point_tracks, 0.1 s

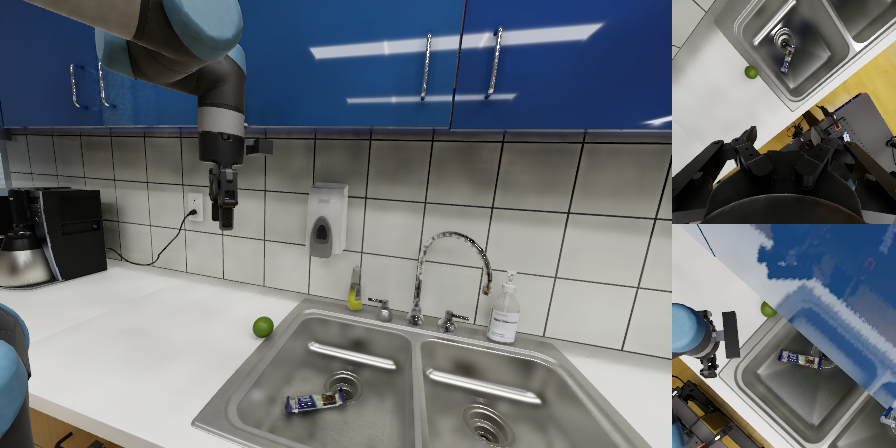R -215 -4 474, -8 98 17, 55 18 -82, 85. Camera 455, 6 -98 -16
0: (222.1, 156.4, 0.454)
1: (217.3, 217.5, 0.517)
2: (227.1, 227.4, 0.431)

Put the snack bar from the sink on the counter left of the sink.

0: (227.9, 168.6, 0.457)
1: (223.2, 227.9, 0.520)
2: (232.4, 239.9, 0.433)
